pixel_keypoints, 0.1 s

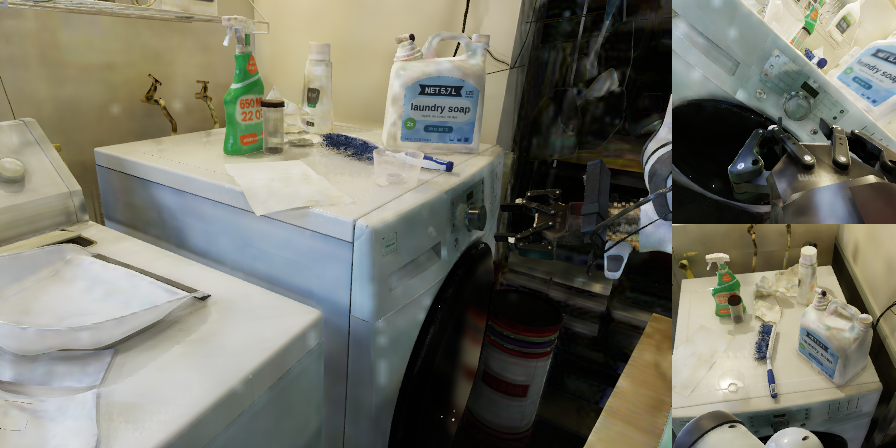R 313 -4 838, -84 -3 54, 34 -80 49, 67. Camera 216, 4 -93 -37

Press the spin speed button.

R740491533668519521672461524
